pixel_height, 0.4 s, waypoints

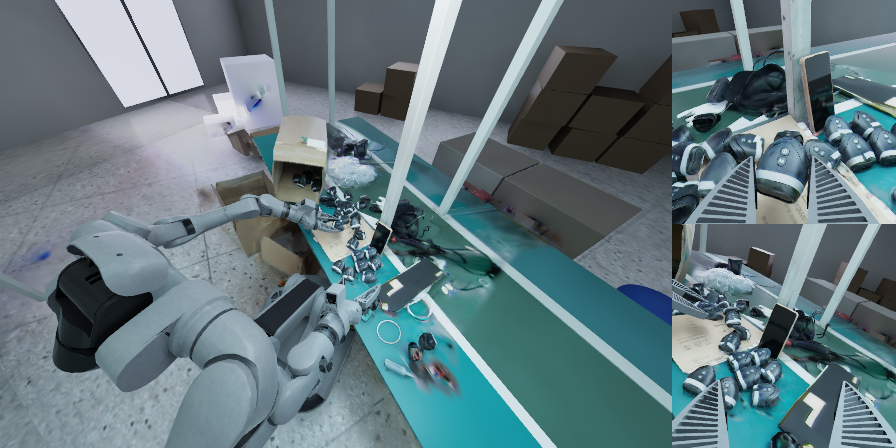R 89 685 361, 45 40 80, 89 -31 -35, 119. L 7 769 709, 89 45 8, 5 8 -100, 57. Camera 871, 1 73 68, 100 -1 0

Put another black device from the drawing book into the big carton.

L318212104501446504497
